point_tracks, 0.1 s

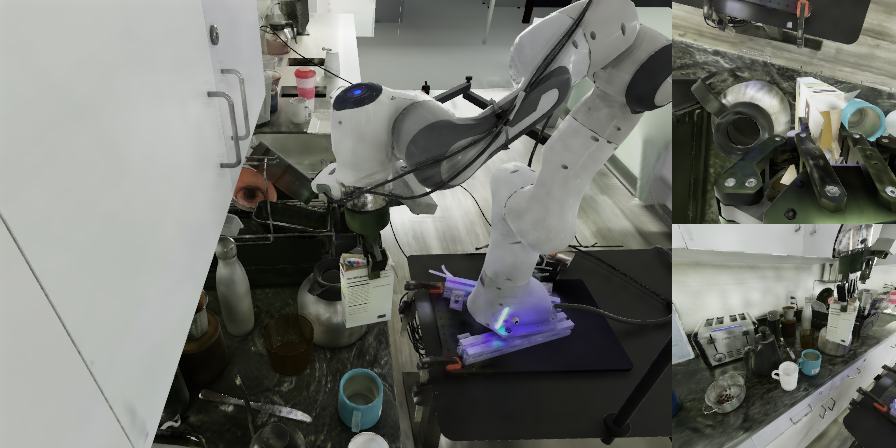R 67 81 833, 11 75 65, 22 62 -76, 28. Camera 993, 0 -79 -62
0: (367.7, 218.4, 0.755)
1: (368.5, 258.5, 0.852)
2: (375.6, 276.3, 0.815)

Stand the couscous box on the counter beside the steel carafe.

0: (362.8, 254.1, 0.798)
1: (363.9, 290.1, 0.892)
2: (369.5, 308.0, 0.855)
